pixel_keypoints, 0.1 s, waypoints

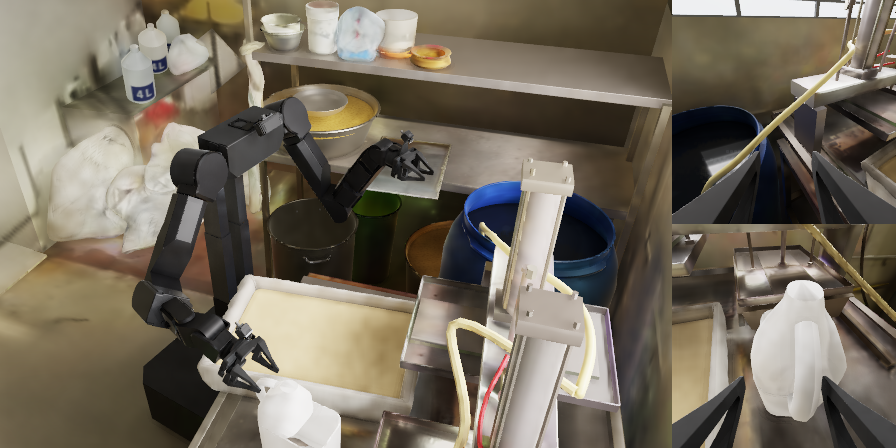R -157 342 1344, 79 58 -20, -52 47 -71, 65. L 268 -147 1800, 74 48 -46, -66 44 -60, 42. Base. Camera 1246, 0 -83 -56

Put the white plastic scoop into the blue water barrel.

R388682500441712501416752498 L558402501584432502594421499 B500500500
